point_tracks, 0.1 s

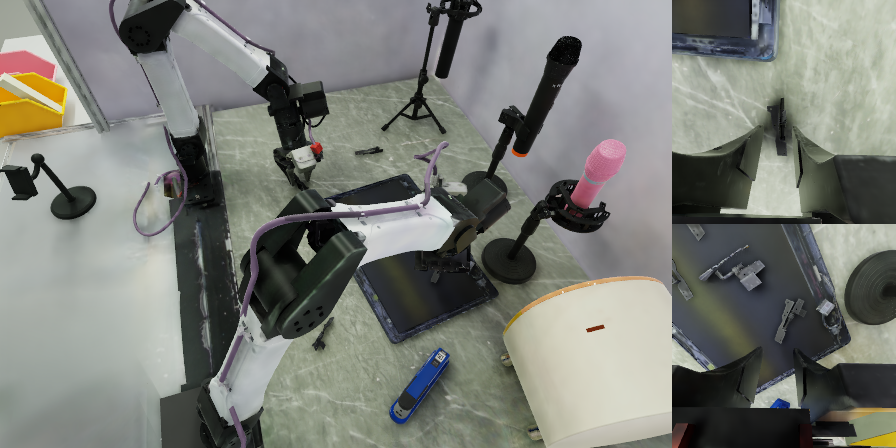R 195 78 789, 13 14 98, 99 4 -14, 42. L -88 -109 1000, 22 88 42, -88 36 -30, 36. Camera 741, 1 -61 -79
0: (445.9, 261.1, 0.672)
1: (421.3, 263.8, 0.794)
2: (454.1, 265.4, 0.785)
10: (286.6, 131.3, 0.950)
11: (289.2, 183.2, 0.992)
12: (310.3, 175.6, 1.008)

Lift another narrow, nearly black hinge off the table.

0: (452.5, 252.6, 0.666)
1: (431.5, 252.9, 0.789)
2: (465.3, 253.1, 0.776)
10: (286.9, 132.9, 0.951)
11: (292.6, 183.3, 0.997)
12: (307.0, 178.2, 1.008)
